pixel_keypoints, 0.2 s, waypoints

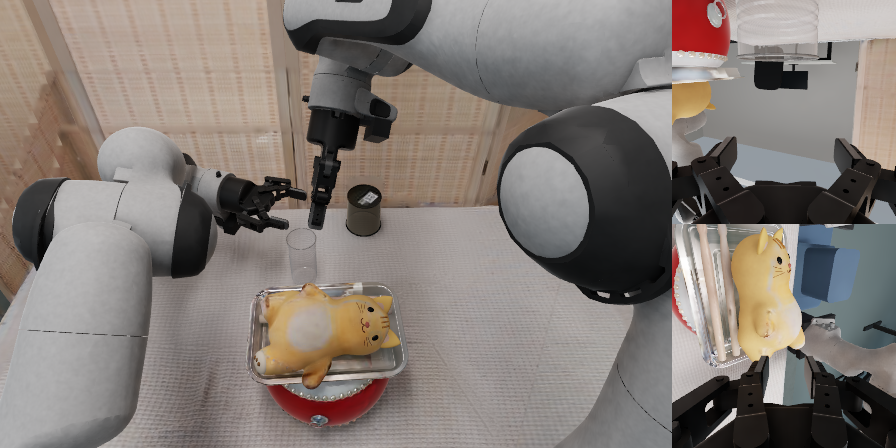R -29 -12 694, -19 98 8, 8 10 -99, 33. L -85 -29 935, 94 23 -26, 35 -66 67, 85. Camera 834, -1 -72 -69

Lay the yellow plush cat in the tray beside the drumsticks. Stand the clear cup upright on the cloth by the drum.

R496369493480484490481487496 L408462498469457498448505497
